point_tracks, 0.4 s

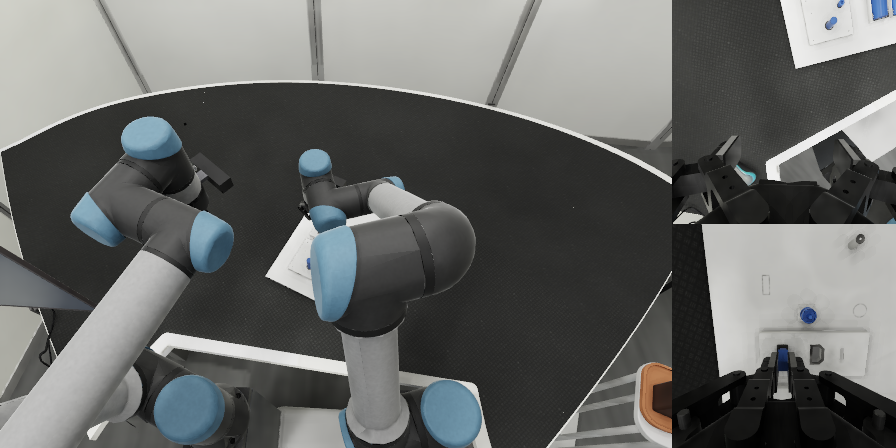R -46 5 1168, 1 51 86, 89 39 -25, 9. L -275 19 839, 2 52 86, 74 57 -36, 85. Camera 1051, -2 -52 -86
0: (318.4, 203.0, 1.065)
1: (316.2, 223.9, 1.171)
2: (324.7, 227.6, 1.164)
10: (187.4, 201.0, 0.736)
11: (222.3, 247.7, 0.820)
12: (191.7, 219.0, 0.858)

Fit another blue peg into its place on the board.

0: (318.3, 204.0, 1.069)
1: (317.4, 225.3, 1.174)
2: (323.3, 228.0, 1.169)
10: (187.4, 201.1, 0.736)
11: (222.3, 247.8, 0.820)
12: (191.7, 219.0, 0.858)
